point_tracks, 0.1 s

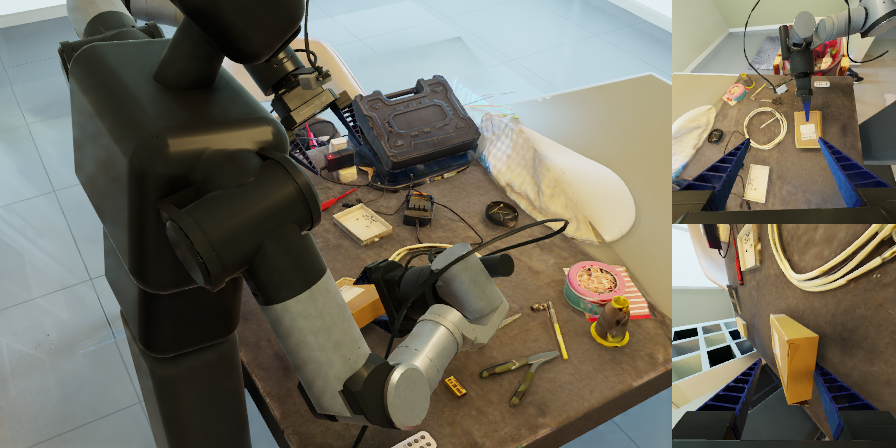R 54 138 1312, -47 11 88, 39 92 9, 70. L 3 -122 1282, 60 80 -3, -73 54 -42, 102. Camera 1019, 0 -77 -63
0: (402.6, 299.1, 1.207)
1: (356.4, 278.0, 1.308)
2: (375.7, 323.0, 1.316)
10: (296.9, 100.7, 1.285)
11: (311.8, 172.3, 1.256)
12: (362.7, 137.8, 1.307)

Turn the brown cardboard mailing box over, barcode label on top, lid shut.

0: (404.9, 307.6, 1.212)
1: (358.6, 284.4, 1.313)
2: (378.8, 331.8, 1.322)
10: (296.8, 100.7, 1.285)
11: (311.6, 172.5, 1.256)
12: (362.9, 137.6, 1.307)
